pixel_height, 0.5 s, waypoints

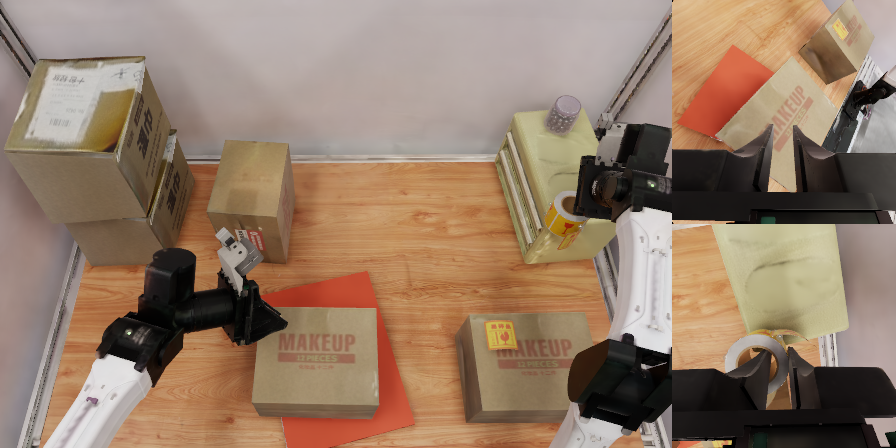R 439 799 490, 13 79 60, 99 -4 -15, 21. L -100 804 285, 83 44 34, 54 -47 -70, 21. Camera 1027, -1 87 49, 100 1 0

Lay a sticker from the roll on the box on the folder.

R552202279505489502480 L312299259523493494508
